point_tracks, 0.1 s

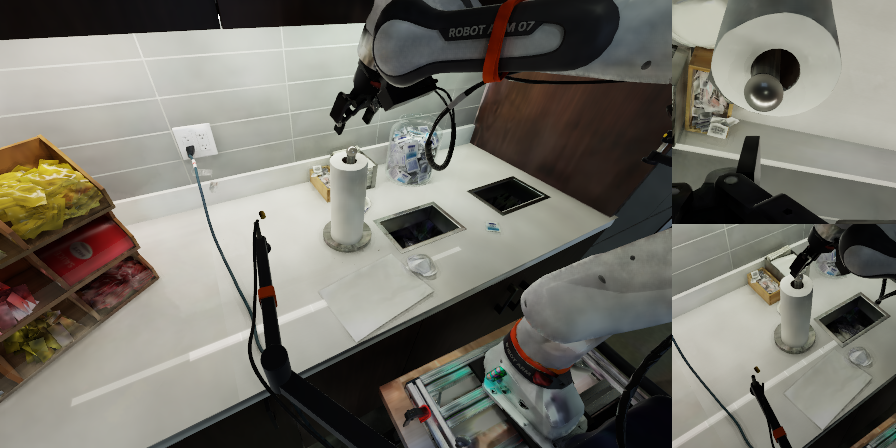R 37 -231 669, -27 46 85, -76 44 -48, 87. Camera 680, 0 -76 -65
0: (370.4, 82.5, 0.567)
1: (367.5, 121.2, 0.694)
2: (334.5, 133.4, 0.643)

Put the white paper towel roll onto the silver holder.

0: (369.6, 81.5, 0.565)
1: (366.1, 121.6, 0.692)
2: (333.5, 133.6, 0.637)
